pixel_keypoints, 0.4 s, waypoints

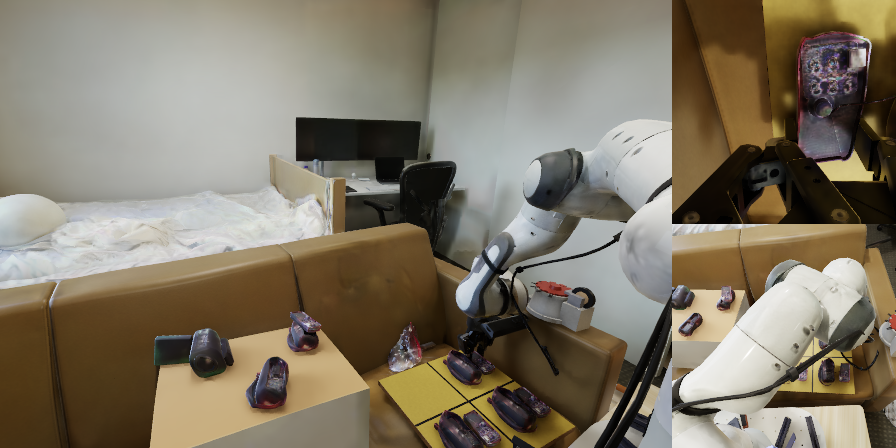R 439 422 1037, -1 96 29, -93 10 -36, 43. Camera 776, 0 -96 -28

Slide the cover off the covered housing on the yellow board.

R642648498646692501627701496
